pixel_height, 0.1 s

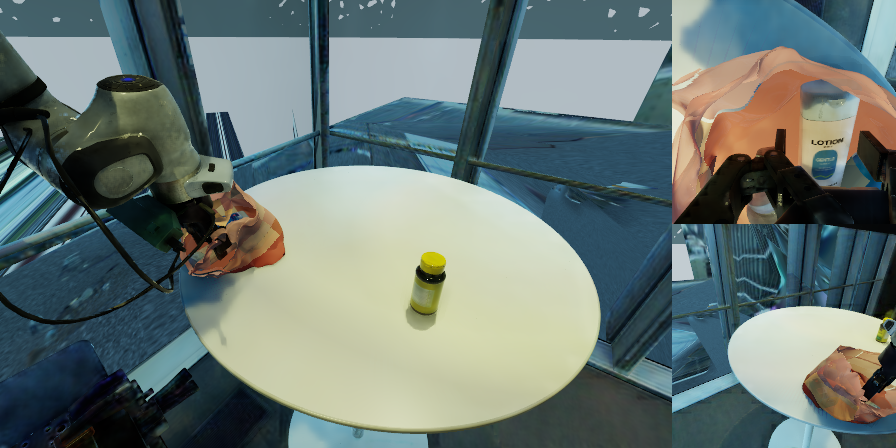R -259 380 517, -1 96 29, -83 -17 54, 62. Camera 420, 0 53 85, 100 0 0

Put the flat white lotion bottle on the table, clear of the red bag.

R213253019500500500501
